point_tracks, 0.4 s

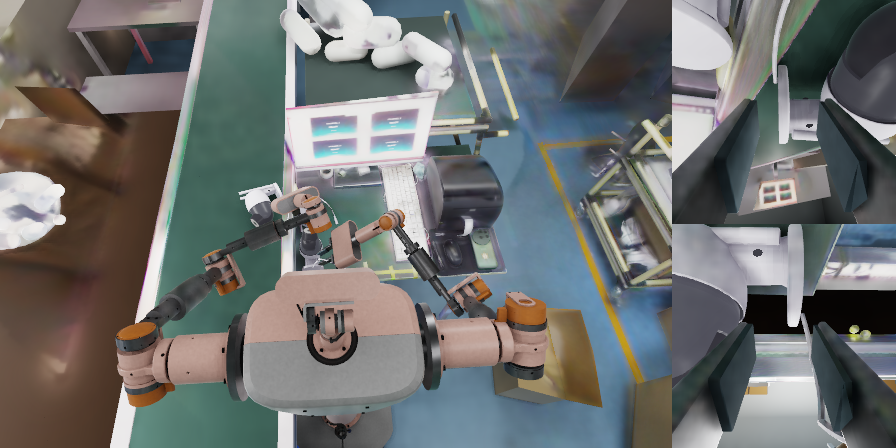R -49 119 1321, -71 43 56, 12 86 -50, 31. L -180 -89 1334, -38 -9 92, -85 42 -32, 32. Camera 1309, -3 -50 -87
0: (346.7, 244.5, 1.254)
1: (321.2, 251.5, 1.334)
2: (322.6, 264.7, 1.309)
10: (294.9, 200.1, 1.224)
11: (278.7, 201.8, 1.326)
12: (291.8, 196.1, 1.342)

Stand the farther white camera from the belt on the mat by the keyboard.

0: (346.7, 245.0, 1.255)
1: (321.3, 252.0, 1.335)
2: (322.7, 265.2, 1.310)
10: (294.0, 202.3, 1.225)
11: (276.4, 199.5, 1.322)
12: (289.4, 193.5, 1.338)
